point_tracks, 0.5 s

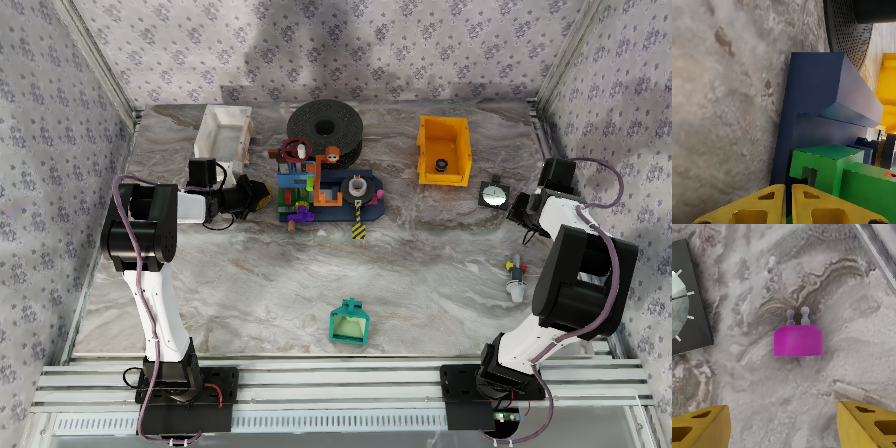R 444 -13 1018, 24 6 97, 87 43 -24, 44. L -166 -72 1101, 75 -15 64, 46 -59 -67, 0. Camera 947, -1 -49 -87
0: (540.8, 213.9, 0.902)
1: (516.2, 212.6, 1.026)
2: (543.5, 224.4, 1.011)
10: (224.8, 200.4, 1.024)
11: (270.3, 192.2, 1.095)
12: (267.5, 197.3, 1.108)

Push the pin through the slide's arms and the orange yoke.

0: (541.9, 213.3, 0.902)
1: (519.0, 212.2, 1.026)
2: (546.4, 224.0, 1.009)
